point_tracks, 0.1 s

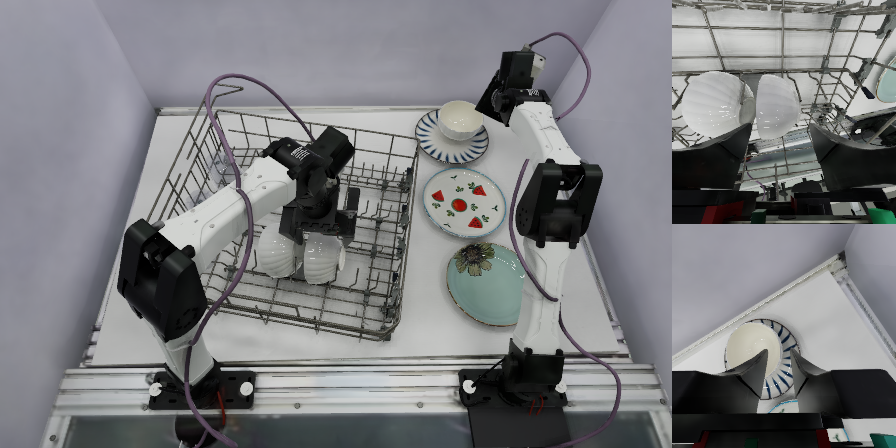R 398 -293 1012, 27 -35 90, 88 47 -8, 36. L -26 29 797, 15 34 93, 98 6 -19, 88. Camera 856, 0 -50 -87
0: (496.5, 113.9, 0.904)
1: (482.1, 104.2, 1.014)
2: (502.2, 114.1, 1.010)
10: (310.2, 216.9, 0.686)
11: (349.6, 240.4, 0.787)
12: (297.3, 236.6, 0.807)

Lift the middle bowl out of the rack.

0: (496.4, 114.0, 0.904)
1: (482.1, 104.2, 1.014)
2: (502.2, 114.1, 1.010)
10: (316.4, 217.8, 0.687)
11: (352.9, 243.3, 0.789)
12: (300.1, 238.2, 0.807)
